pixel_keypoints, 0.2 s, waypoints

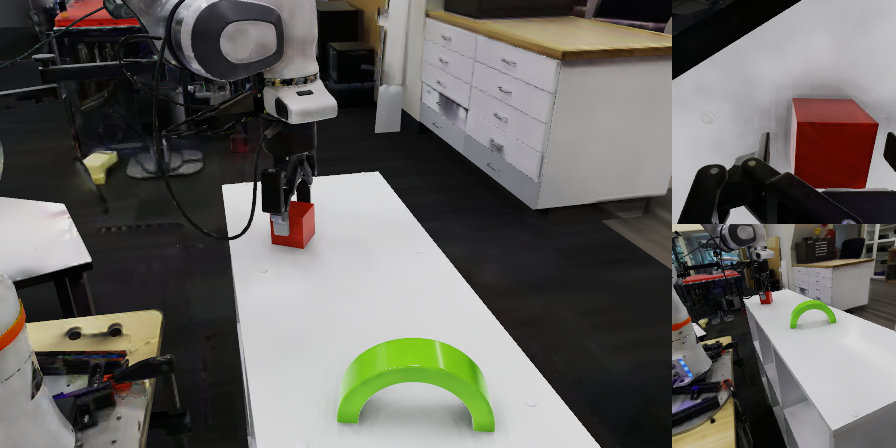R -64 -4 823, 0 89 45, 30 -44 85, 89. Camera 401, 0 -89 -45

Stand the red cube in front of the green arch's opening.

R454380500448512521466482480
